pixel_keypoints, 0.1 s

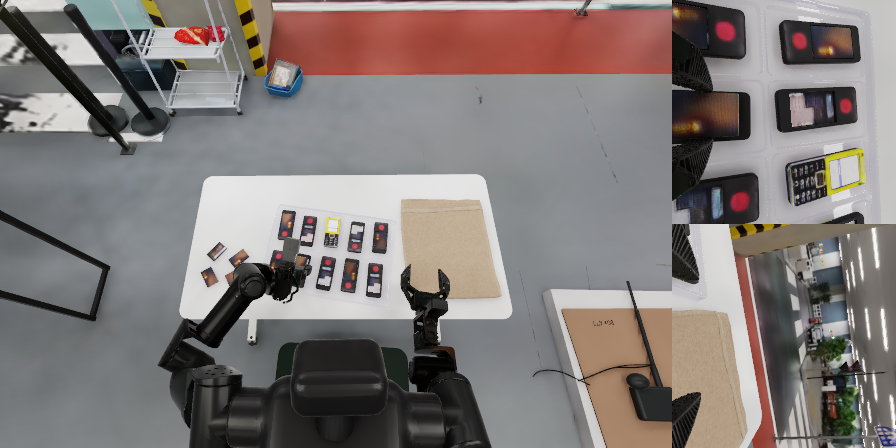R 297 128 1150, 13 -85 52, 98 17 4, 95. L -133 151 1258, 12 -9 99, 98 19 -10, 43. Camera 1243, -2 -42 -91

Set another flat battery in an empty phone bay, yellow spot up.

L457573508471564508458560507
